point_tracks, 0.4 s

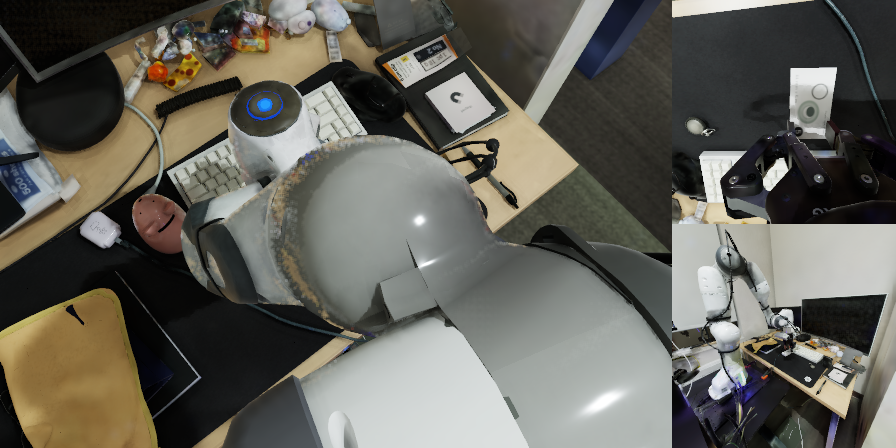R -66 2 902, 0 34 94, -84 51 -18, 43. Camera 936, 0 -36 -93
0: (285.8, 194.3, 0.789)
1: (309.9, 214.5, 0.908)
2: (273.8, 235.9, 0.897)

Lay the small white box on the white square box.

0: (325.0, 152.7, 0.818)
1: (332.2, 185.2, 0.933)
2: (319.7, 192.5, 0.928)
